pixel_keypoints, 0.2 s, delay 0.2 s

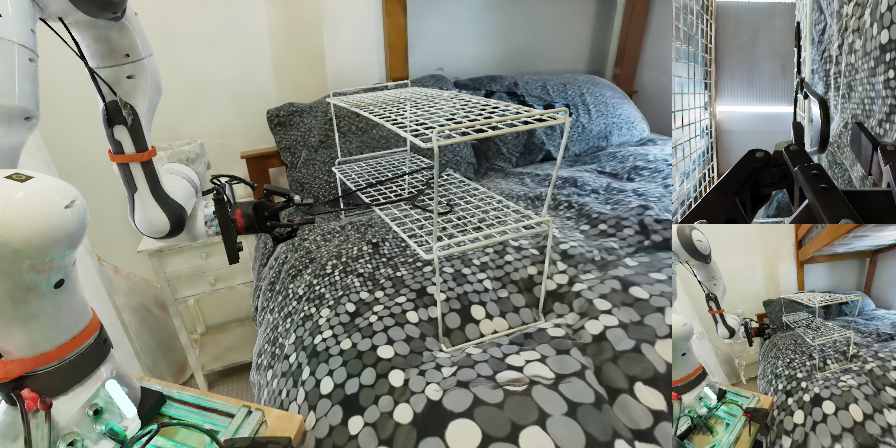R -58 -26 854, 99 -9 -5, 11 90 43, 40. Camera 490, -12 -90 -43

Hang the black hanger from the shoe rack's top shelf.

R419489497472464500475497497
